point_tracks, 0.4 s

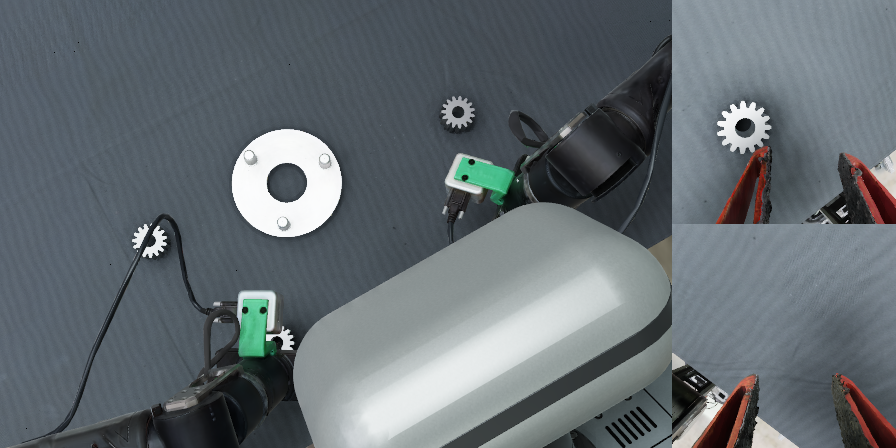R 190 4 955, -19 27 94, 41 -85 33, 39. L -47 144 930, 30 -18 94, 95 -2 -31, 38. Camera 1031, 0 -16 -99
0: (548.0, 196.0, 0.841)
1: (493.8, 249.9, 0.945)
2: (511.6, 206.0, 0.964)
10: (250.8, 394.1, 0.817)
11: (318.4, 354.5, 0.920)
12: (269.8, 353.2, 0.939)

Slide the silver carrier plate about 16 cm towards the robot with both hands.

0: (531.6, 183.9, 0.846)
1: (475.0, 237.7, 0.949)
2: (488.1, 193.2, 0.968)
10: (240.4, 370.6, 0.825)
11: (309.3, 332.7, 0.927)
12: (261.1, 327.6, 0.945)
